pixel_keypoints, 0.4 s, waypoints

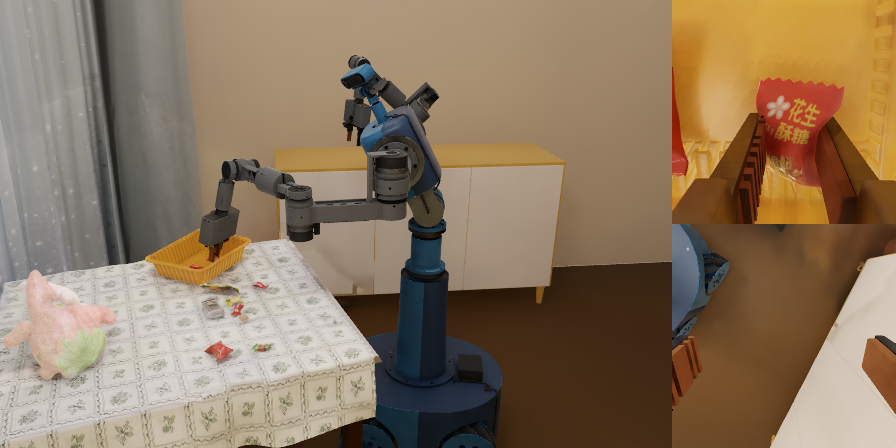R 72 -332 2577, -11 93 34, -48 -35 80, 68. L -377 101 2006, -23 88 41, 46 -27 84, 18. Base. Head 35 42. Camera 818, 0 -94 -34

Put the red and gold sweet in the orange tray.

R522331500 L385500501385547504373555498 E499500
